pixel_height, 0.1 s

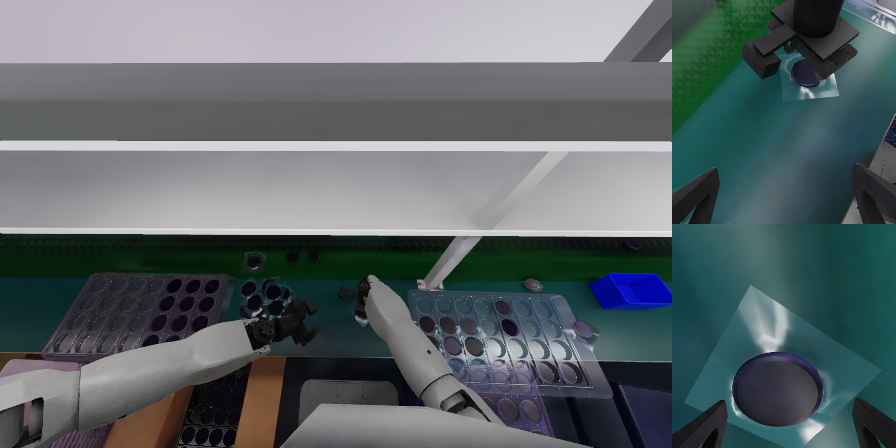R 109 976 268, 0 100 1, 28 -1 96, 79. L -79 818 188, 60 70 40, 56 0 -83, 84. Base. Camera 1012, 0 83 56, 100 1 0

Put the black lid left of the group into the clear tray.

R364307029500500500501 L314316194500500500501 B500500500
